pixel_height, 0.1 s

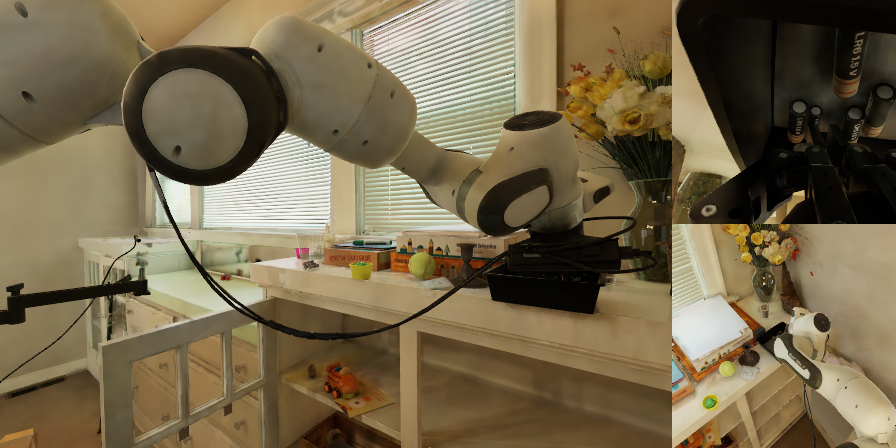R 424 139 604, 46 75 47, -79 11 61, 11. Camera 164, 0 3 100, 100 2 0

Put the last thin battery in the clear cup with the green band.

R567283025499500500515
